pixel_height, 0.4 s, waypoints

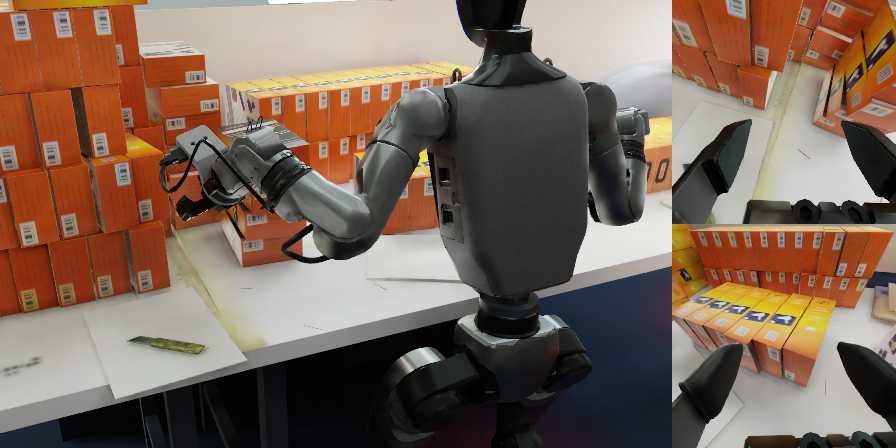R 399 353 1244, -67 28 69, 73 6 68, 82. L -191 364 928, -43 55 72, 75 -22 62, 81. Camera 538, 0 40 92, 100 0 0

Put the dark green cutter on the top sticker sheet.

R544136185500500500501 L180309059471451496501
